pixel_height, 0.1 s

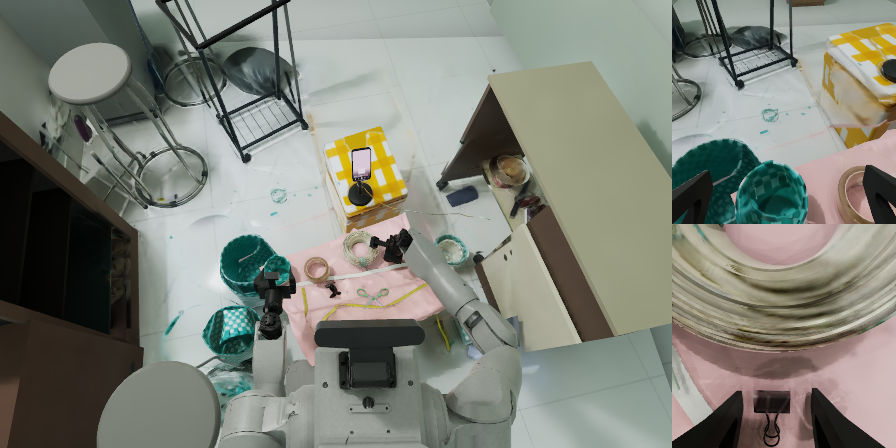R 201 1491 528, -23 97 6, 24 0 97, 42. L -212 1265 391, -3 35 94, 100 3 2, 89. Camera 1511, -1 91 41, 100 1 0

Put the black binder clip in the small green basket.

R388255018500500500501 L277271245500500500499
